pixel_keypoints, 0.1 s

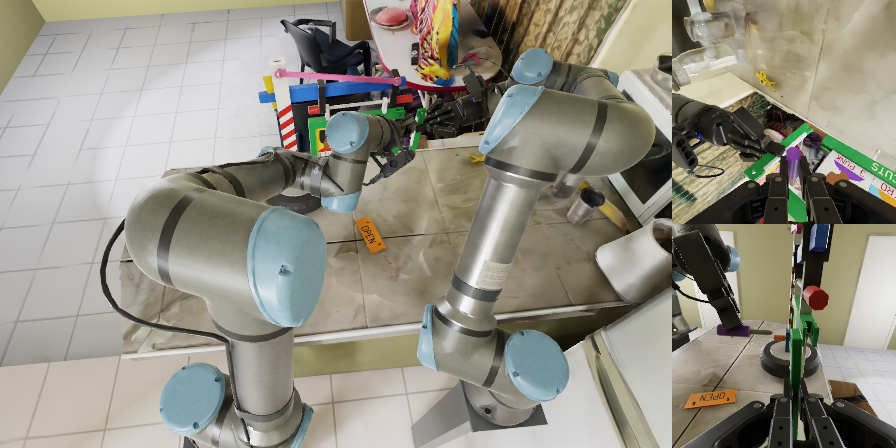R 226 -266 1066, -95 29 14, -18 -84 51, 9. L 170 -216 981, 50 -13 86, -71 50 49, 14. Camera 945, -3 -56 -83

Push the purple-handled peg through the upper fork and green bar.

R619327508578352508576345505 L548357509566365503571358509
